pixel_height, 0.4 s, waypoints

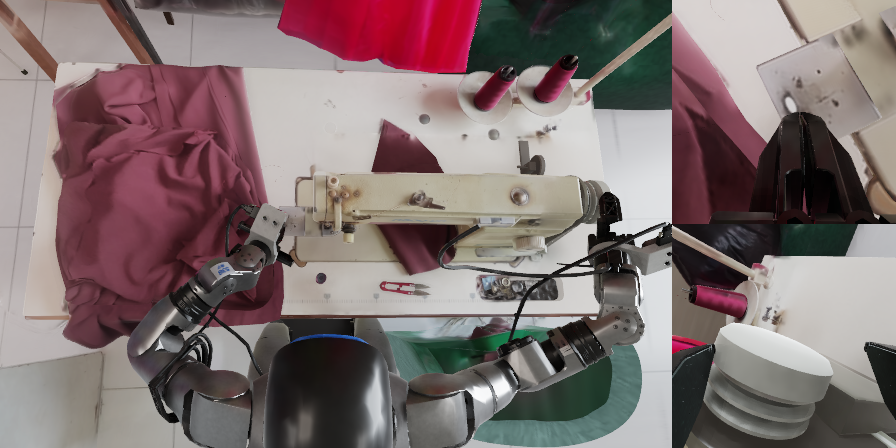R 511 675 155, 37 48 79, 37 71 -60, 82. L -56 847 161, 33 74 59, 90 -5 -44, 0. Camera 859, 6 98 20, 100 -7 0

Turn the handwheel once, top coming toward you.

R597239163479504505500 L276234000494499506500
